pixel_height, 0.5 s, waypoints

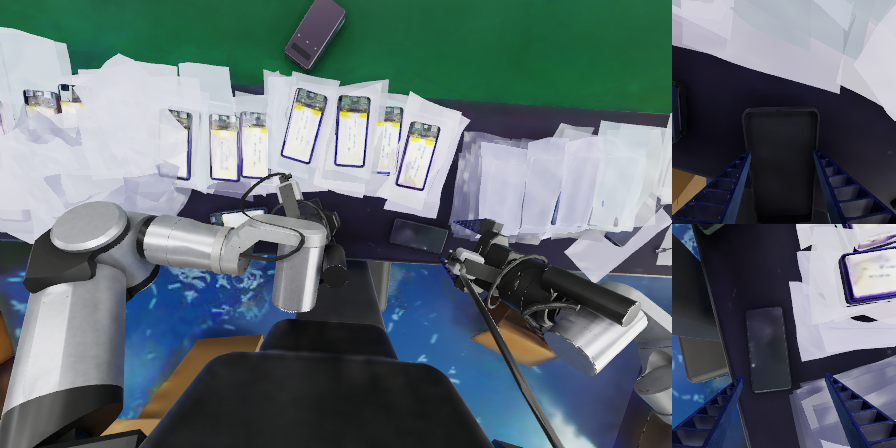R 242 611 -185, -45 88 14, 31 1 95, 84. L -62 674 -153, -4 100 4, 94 2 35, 63. Camera 716, -1 97 -23, 100 1 0

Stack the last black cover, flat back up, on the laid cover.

R449241105500500500501 L312219072501500500489
